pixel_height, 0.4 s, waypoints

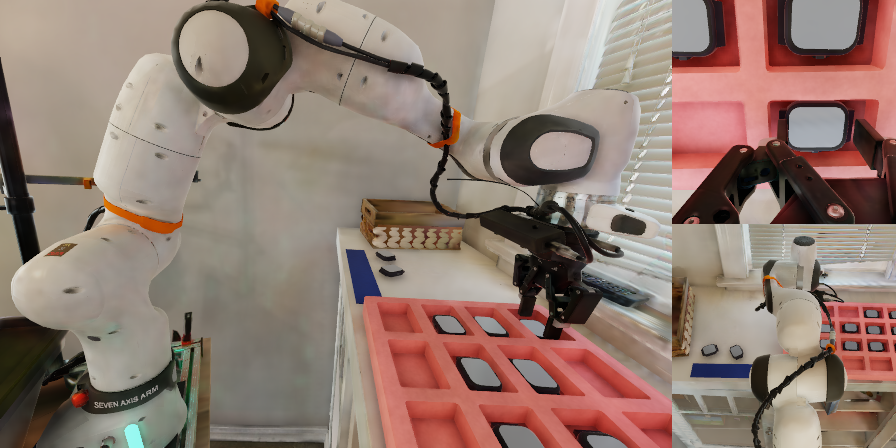R 354 247 386, 1 100 0, 0 0 100, 56. Camera 286, 2 26 97, 100 -7 0

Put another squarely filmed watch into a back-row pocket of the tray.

R530298074500500501501
